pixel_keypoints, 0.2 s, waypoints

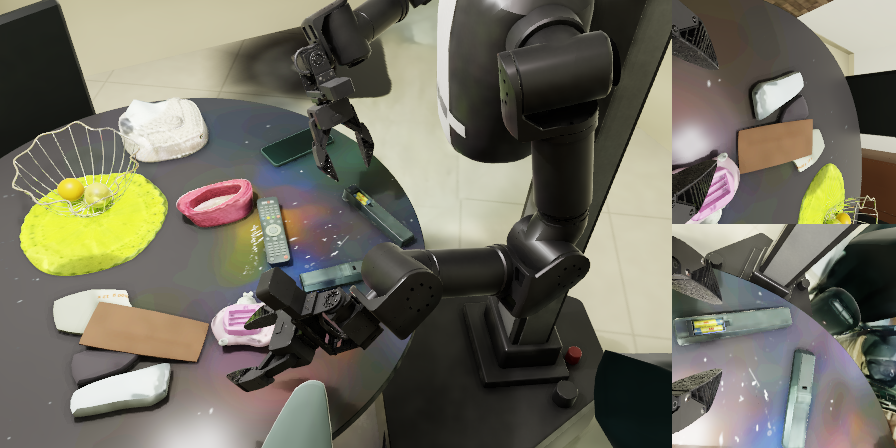R 35 -111 1413, 34 88 34, -87 43 -24, 71. L -171 216 1097, -78 29 55, 20 -72 67, 92. Camera 1060, 0 -69 -72

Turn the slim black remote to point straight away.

R504356507540420506507444508
